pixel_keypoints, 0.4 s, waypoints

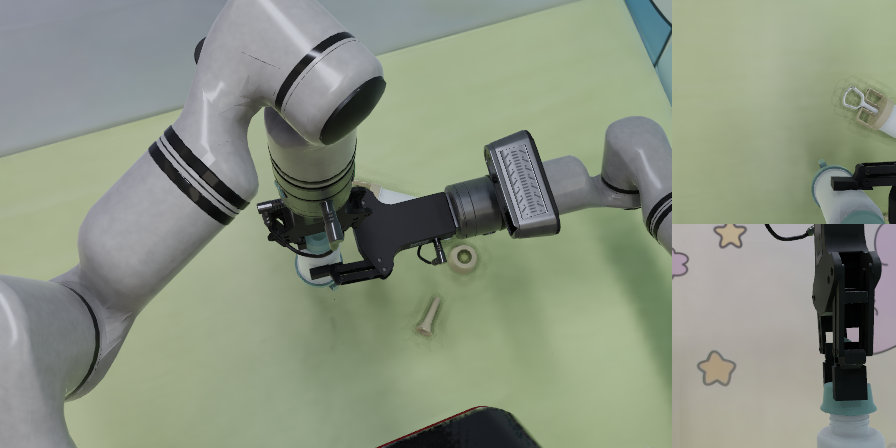R -18 23 823, -97 25 -6, -25 -93 26, 42. L -16 7 757, 0 27 96, 96 -25 7, 28. Camera 1007, 0 -28 -96

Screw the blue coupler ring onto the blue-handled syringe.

R597489500485549507479521494 L479454509493513506472517510
